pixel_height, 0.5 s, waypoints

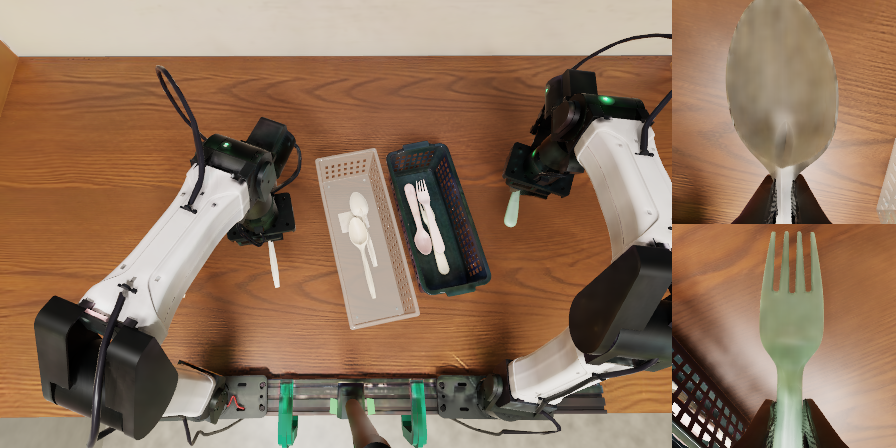R 337 658 297, 4 100 7, 93 -1 -37, 14. L -114 658 205, 0 100 -3, 98 0 18, 9. Camera 786, 0 95 33, 100 0 0

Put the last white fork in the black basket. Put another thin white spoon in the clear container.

R496193143504467505486 L312234136502496496491
